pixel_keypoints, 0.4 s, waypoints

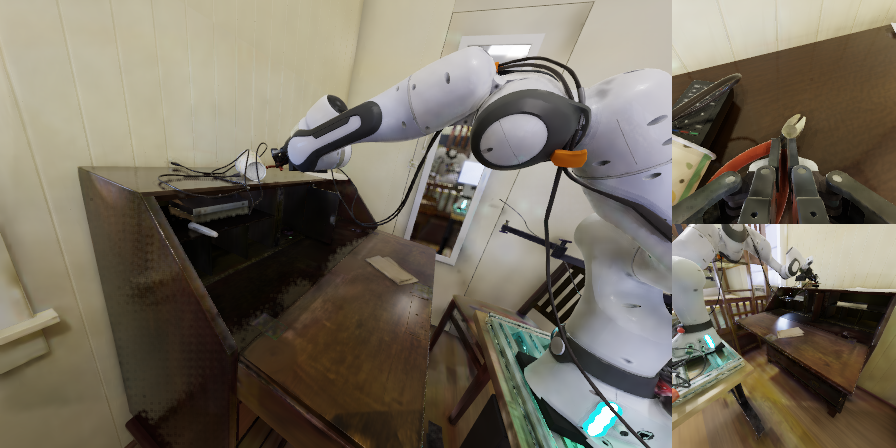R -212 -223 791, -64 23 73, 74 -10 67, 9. Camera 385, 17 -93 -32

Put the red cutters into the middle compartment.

R484399388471427434475428418
